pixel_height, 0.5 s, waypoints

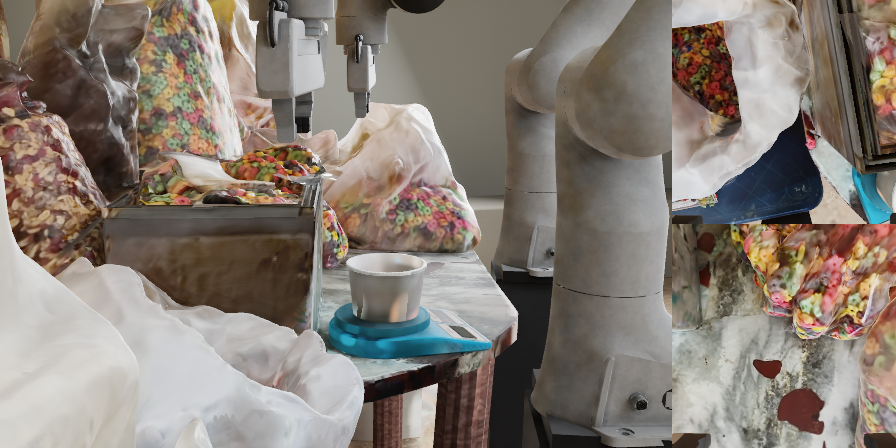R 46 92 1406, 2 100 2, 10 -2 99, 66. L -43 75 852, 2 100 1, 13 -1 99, 78. Camera 386, 0 21 98, 100 0 0

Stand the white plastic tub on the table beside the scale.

R380156237505492501501
